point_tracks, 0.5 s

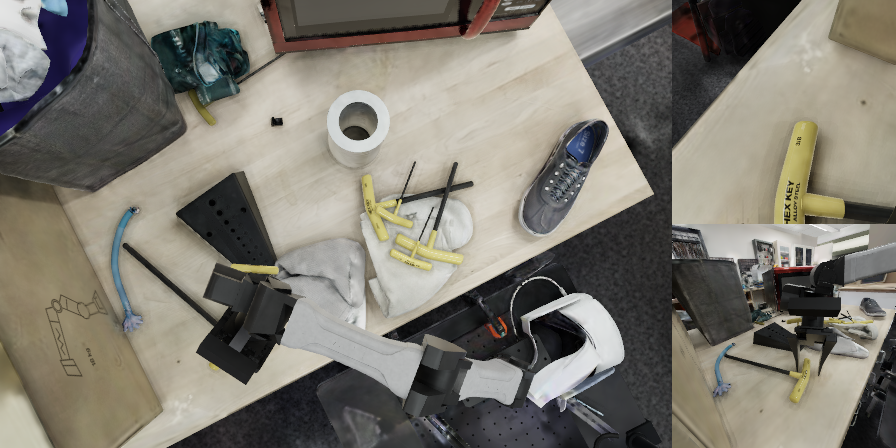R -163 204 876, -41 65 64, -84 -54 1, 52. Camera 896, 0 -4 -100
0: (269.3, 298.4, 0.799)
1: (264.7, 344.0, 0.875)
2: (232.5, 323.1, 0.876)

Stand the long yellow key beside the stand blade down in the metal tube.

0: (266.3, 298.4, 0.804)
1: (261.5, 342.5, 0.882)
2: (229.0, 321.8, 0.881)
